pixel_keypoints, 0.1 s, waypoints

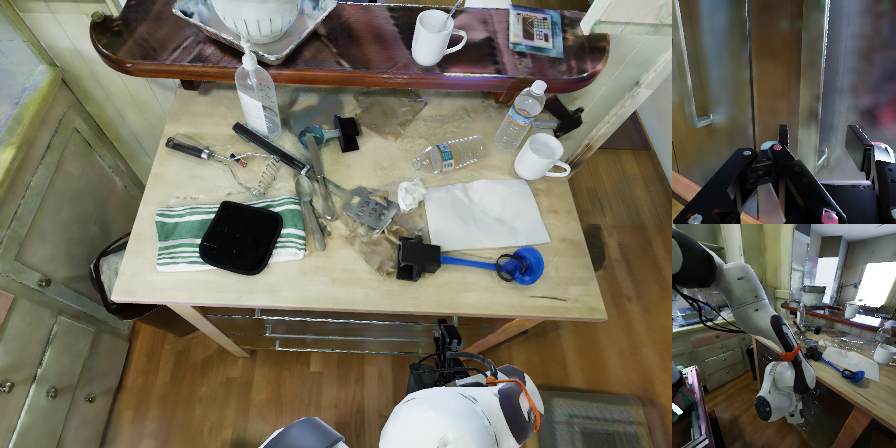R 245 253 904, 1 -48 88, 3 -88 -48, 53. Camera 802, 1 -46 -89

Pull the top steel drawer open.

R614709528600670526605632525
